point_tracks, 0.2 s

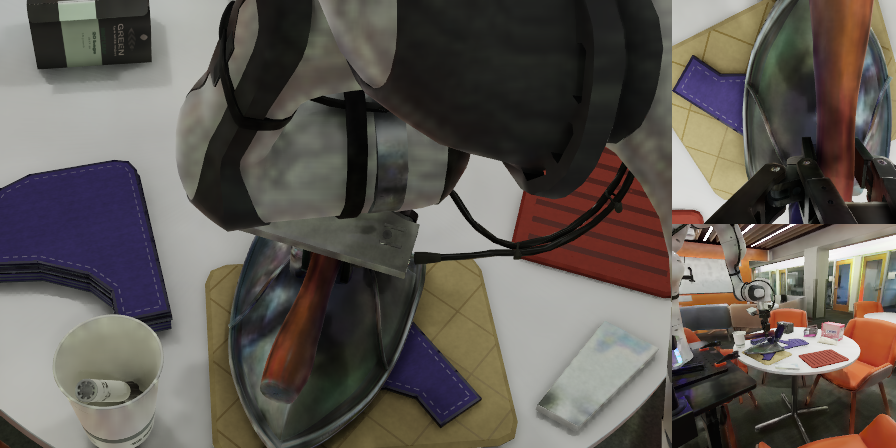R -7 33 931, -8 59 80, -95 -28 11, 31. Camera 871, 8 -61 -79
0: (339.0, 175.5, 0.835)
1: (356.0, 269.5, 0.928)
2: (300.6, 253.1, 0.934)

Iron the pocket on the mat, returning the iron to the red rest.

0: (385.5, 114.1, 0.808)
1: (380.0, 210.7, 0.904)
2: (357.6, 204.3, 0.906)
